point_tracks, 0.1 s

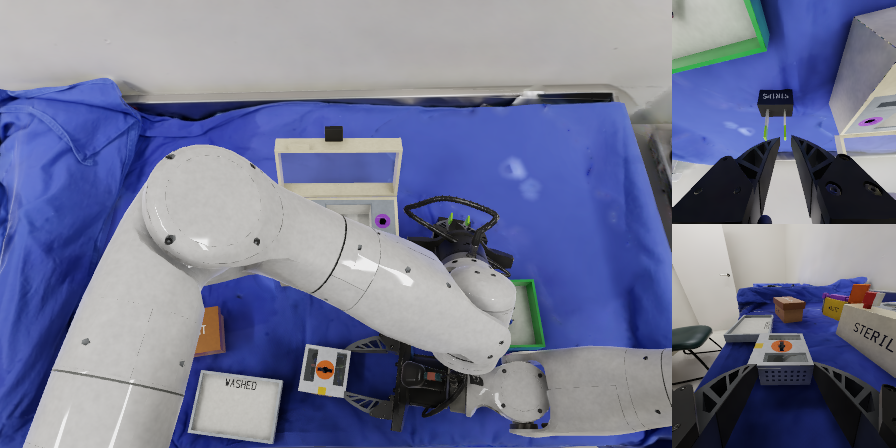R 22 232 772, -95 -4 31, 16 -92 37, 60. L 185 5 780, 13 -38 92, -98 -17 7, 24. Camera 825, 0 -37 -93
0: (426.7, 381.8, 0.735)
1: (346.1, 398.1, 0.758)
2: (353.5, 345.9, 0.787)
10: (460.1, 261.4, 0.670)
11: (438.7, 224.9, 0.781)
12: (466.2, 229.6, 0.778)

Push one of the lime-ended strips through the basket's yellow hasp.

0: (429.0, 381.0, 0.725)
1: (349.3, 383.4, 0.755)
2: (353.0, 357.7, 0.770)
10: (459.8, 261.3, 0.670)
11: (438.4, 224.8, 0.781)
12: (466.0, 229.6, 0.778)
